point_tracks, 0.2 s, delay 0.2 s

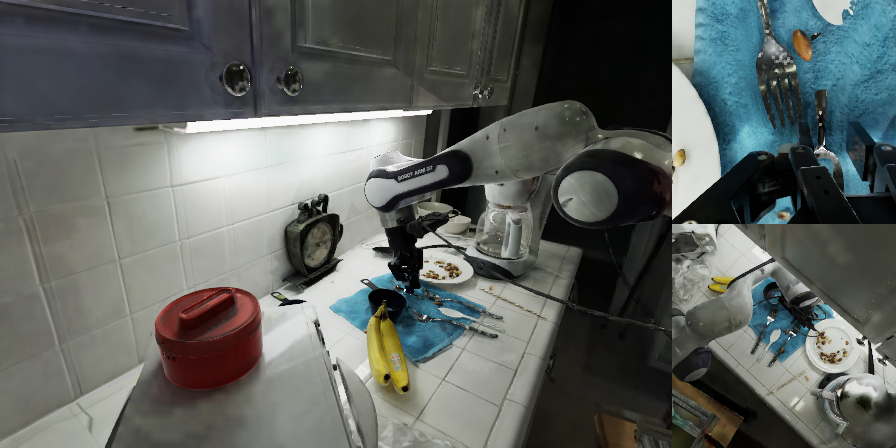R 199 163 947, 24 96 13, -66 25 -71, 25. Camera 506, 2 -94 -34
0: (402.9, 242.4, 0.932)
1: (417.1, 283.5, 0.963)
2: (408.2, 290.0, 0.931)

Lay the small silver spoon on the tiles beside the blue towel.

0: (401.8, 247.6, 0.940)
1: (416.4, 288.2, 0.970)
2: (407.7, 294.8, 0.938)
